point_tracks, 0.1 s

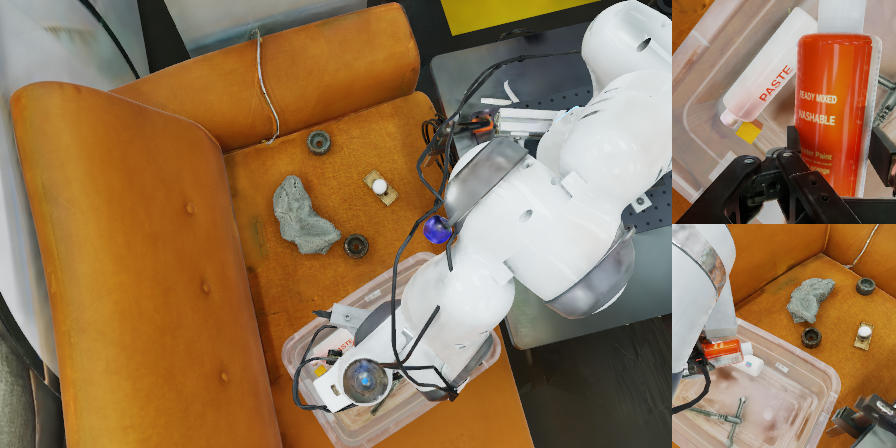R 52 275 1293, 3 12 99, 98 21 -5, 48. Camera 1499, 0 -21 -98
0: (362.5, 365.8, 1.174)
1: (345.1, 356.4, 1.295)
2: (378.2, 363.8, 1.291)

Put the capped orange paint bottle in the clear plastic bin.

0: (362.4, 379.8, 1.203)
1: (354.3, 370.7, 1.323)
2: (367.9, 374.4, 1.321)
